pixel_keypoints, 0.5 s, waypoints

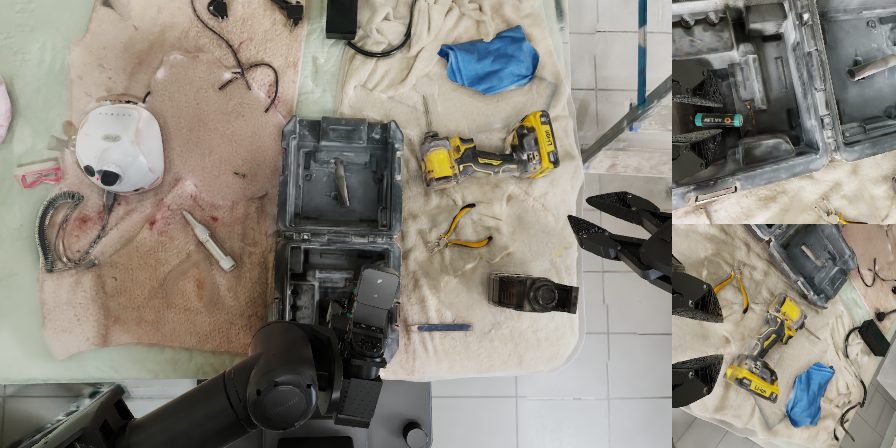R 345 -17 690, -40 -37 84, 76 -64 8, 33. L 29 137 824, 3 -21 98, 97 25 3, 23. Camera 860, 4 -8 -100

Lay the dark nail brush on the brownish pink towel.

R828533500731501500760462500 L521584429534527431498526430
